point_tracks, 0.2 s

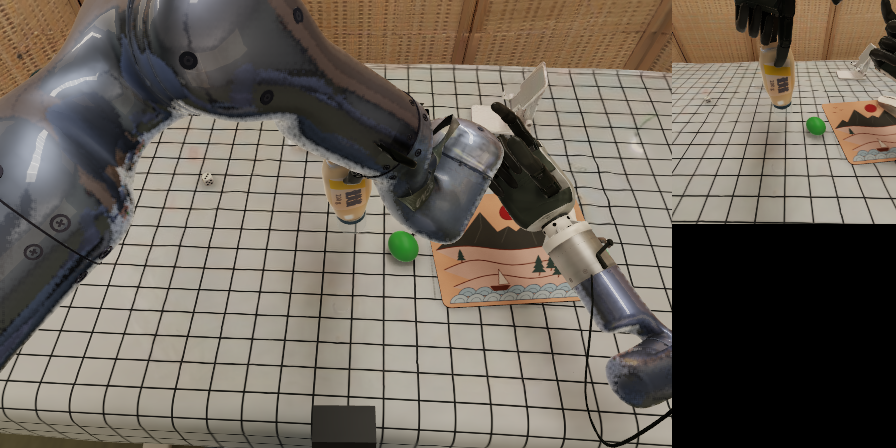R 198 -114 595, -40 -65 -65, -4 -69 72, 67, tips -18 88 127, -32 143 142, -36 80 97, -44 81 71, -62 81 66. L 11 -73 674, 11 57 81, -24 -78 58, 36, tips 0 95 121, 19 125 146, 22 76 85, 36 79 71, 53 80 66. Camera 699, -1 -56 -83
0: (521.4, 197.2, 0.672)
1: (515.7, 148.8, 0.563)
2: (495.0, 107.7, 0.626)
3: (-0.018, 0.088, 0.127)
4: (-0.032, 0.143, 0.142)
5: (-0.036, 0.080, 0.097)
6: (-0.044, 0.081, 0.071)
7: (-0.062, 0.081, 0.066)
10: (333.7, 99.5, 0.576)
11: (338.9, 154.4, 0.690)
12: (349.3, 184.6, 0.657)
13: (0.000, 0.095, 0.121)
14: (0.019, 0.125, 0.146)
15: (0.022, 0.076, 0.085)
16: (0.036, 0.079, 0.071)
17: (0.053, 0.080, 0.066)

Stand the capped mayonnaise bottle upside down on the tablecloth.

0: (521.5, 197.4, 0.672)
1: (516.6, 150.7, 0.561)
2: (494.3, 106.3, 0.629)
10: (342.5, 110.1, 0.587)
11: (342.9, 171.3, 0.692)
12: (346.7, 182.2, 0.681)
